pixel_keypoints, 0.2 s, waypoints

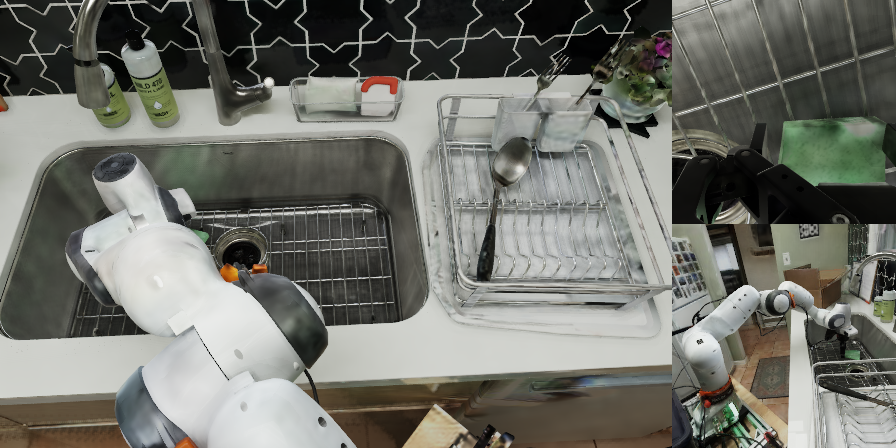R -351 91 1090, 0 53 85, -97 -22 14, 84. Camera 764, -1 -54 -84

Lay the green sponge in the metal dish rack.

R321518509360568507319554507
